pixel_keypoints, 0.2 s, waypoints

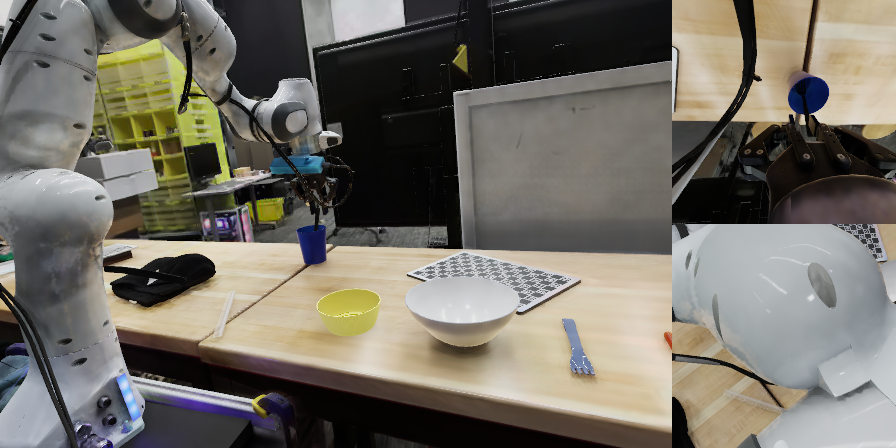R -46 -40 1160, 15 88 45, -91 -6 42, 32. Camera 371, -13 -96 -23

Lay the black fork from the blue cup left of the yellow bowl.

R462418492482475504467476499
